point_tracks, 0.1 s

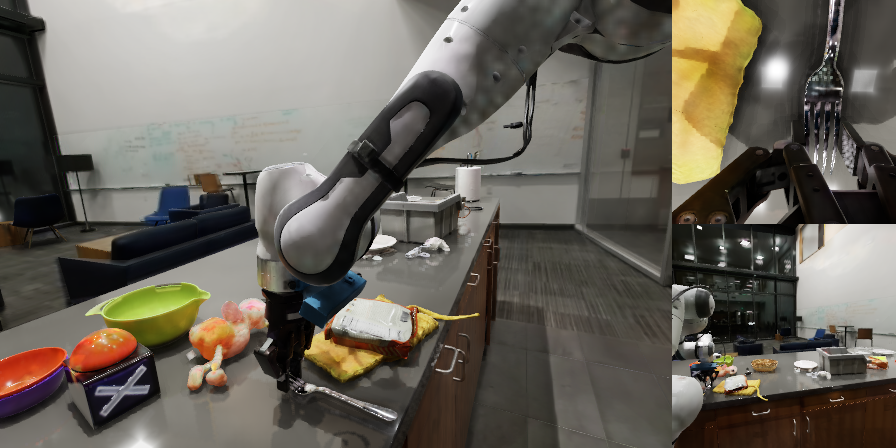R -76 252 552, -1 97 22, -47 19 -86, 27. Camera 377, -6 -98 -21
0: (287.8, 310.6, 0.525)
1: (297.7, 369.5, 0.572)
2: (280.8, 386.3, 0.531)

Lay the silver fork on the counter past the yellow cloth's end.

0: (282.3, 312.7, 0.533)
1: (286.8, 373.6, 0.572)
2: (279.5, 380.8, 0.555)
